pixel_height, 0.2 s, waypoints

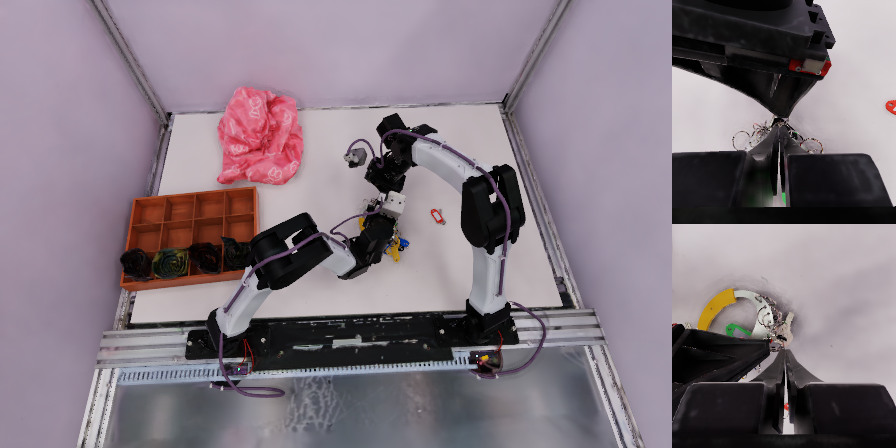R 132 881 554, -36 93 5, 29 6 96, 3. L 126 888 526, 27 12 95, 95 14 -29, 2. Camera 947, 0 89 47, 100 0 0

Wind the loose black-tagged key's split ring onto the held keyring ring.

R385194069501500500497 L382207053499500502498
